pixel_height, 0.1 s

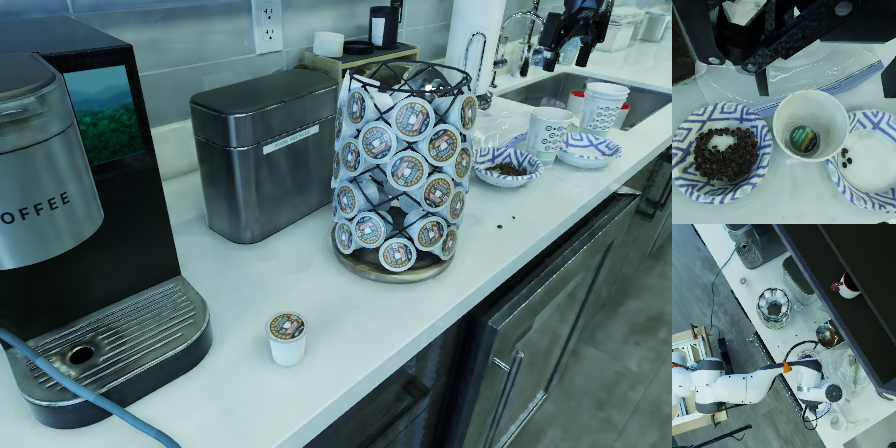R 456 221 919, 0 100 1, 89 0 45, 88. Camera 426, 1 54 84, 100 -2 0

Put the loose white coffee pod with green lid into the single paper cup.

R563070203498500500501
